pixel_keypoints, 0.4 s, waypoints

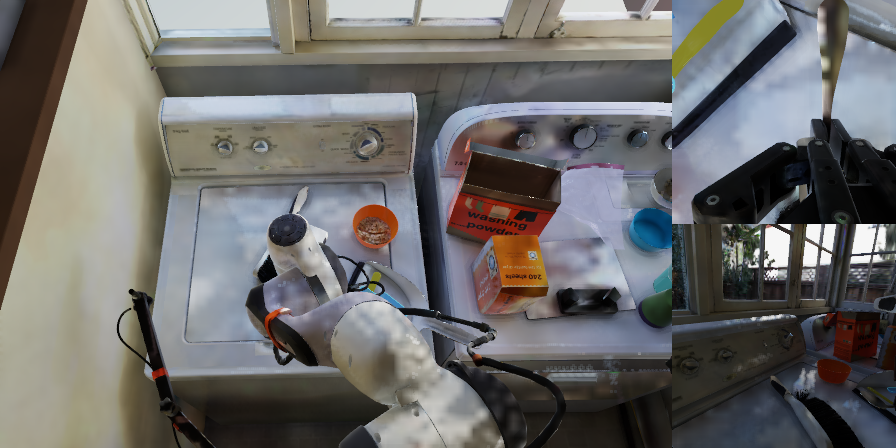R -70 163 1202, 4 45 89, -93 35 -13, 6. Camera 1239, 0 -47 -88

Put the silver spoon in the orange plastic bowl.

R505491556522531539517539539
